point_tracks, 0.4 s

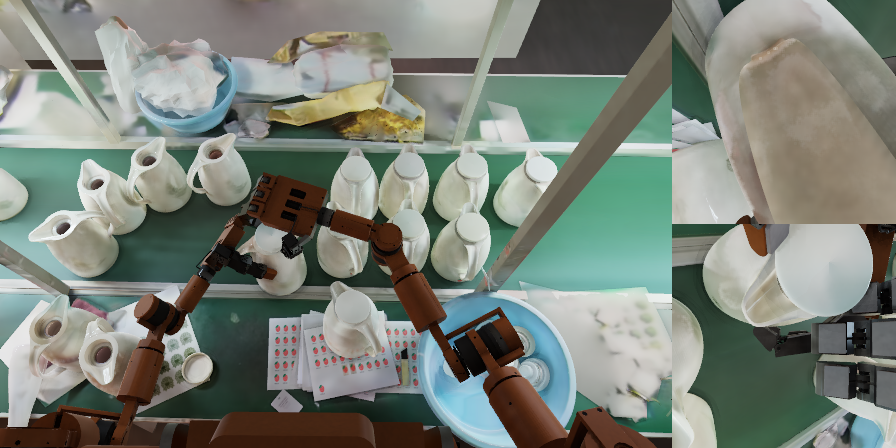R -142 31 1169, 10 47 88, 31 82 -48, 47, tips -128 -46 138, -166 -118 121, -121 -131 129, -98 -157 116. L -169 97 1245, 77 62 13, 15 -37 92, 89, tips -128 32 146, -188 154 114, -162 182 115, -131 203 105. Camera 1271, -2 -47 -88
0: (269.1, 212.7, 1.064)
1: (276.7, 225.2, 1.185)
2: (283.5, 247.2, 1.153)
3: (-0.128, -0.046, 0.138)
4: (-0.166, -0.118, 0.121)
5: (-0.121, -0.131, 0.129)
6: (-0.098, -0.157, 0.116)
10: (238.4, 232.4, 1.230)
11: (279.1, 251.2, 1.295)
12: (268.0, 269.2, 1.195)
13: (-0.128, 0.032, 0.146)
14: (-0.188, 0.154, 0.114)
15: (-0.162, 0.182, 0.115)
16: (-0.131, 0.203, 0.105)

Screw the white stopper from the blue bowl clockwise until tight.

0: (267.7, 214.2, 1.061)
1: (278.0, 226.2, 1.182)
2: (280.2, 249.1, 1.150)
3: (-0.129, -0.046, 0.138)
5: (-0.120, -0.130, 0.129)
10: (239.7, 234.0, 1.230)
11: (280.1, 253.2, 1.294)
12: (269.2, 271.0, 1.196)
13: (-0.127, 0.032, 0.147)
14: (-0.189, 0.154, 0.115)
